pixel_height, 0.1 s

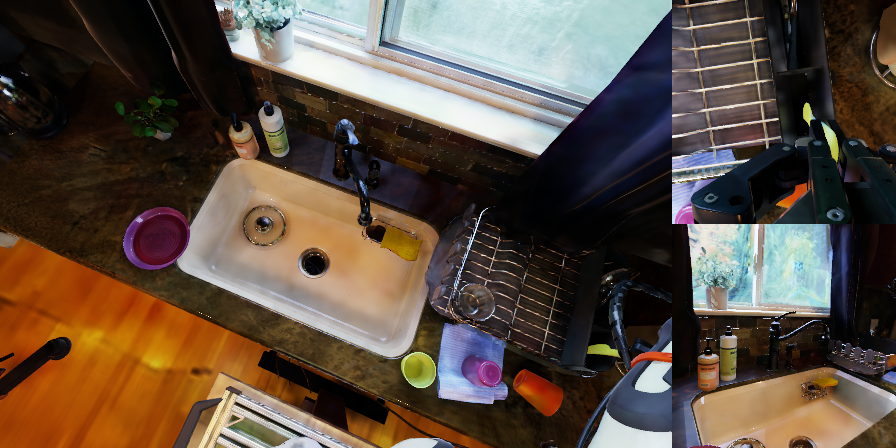R 588 673 -31, 13 97 20, 83 0 -56, 8. Camera 912, 1 94 33, 100 -1 0

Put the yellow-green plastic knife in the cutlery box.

R631355226500500499492
